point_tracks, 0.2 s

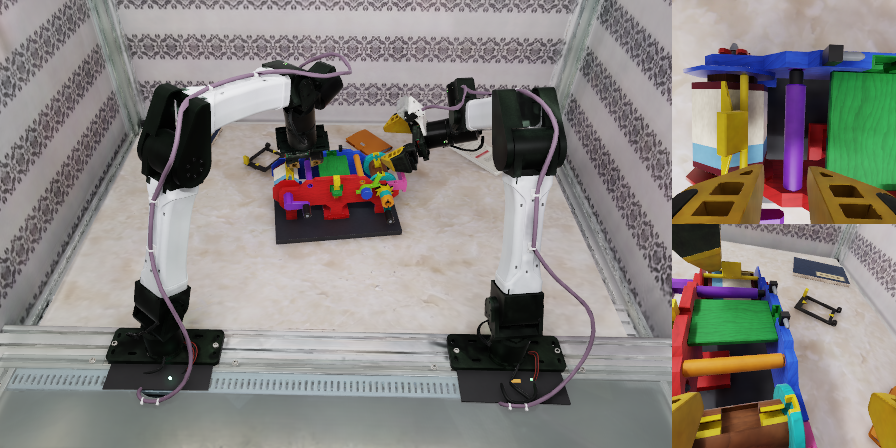R 113 -176 1158, -93 13 35, 12 -80 59, 88. L -66 -130 1115, 1 44 90, 99 -13 5, 20. Camera 820, 0 -73 -69
0: (442.3, 133.6, 1.115)
1: (386.1, 161.9, 1.126)
2: (389.0, 126.8, 1.190)
10: (300.9, 128.2, 1.007)
11: (314.1, 161.2, 1.116)
12: (295.3, 163.5, 1.114)

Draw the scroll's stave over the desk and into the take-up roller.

0: (442.3, 133.6, 1.115)
1: (386.1, 161.8, 1.126)
2: (389.0, 126.8, 1.189)
10: (302.0, 124.4, 1.001)
11: (315.8, 157.3, 1.110)
12: (297.0, 159.8, 1.109)
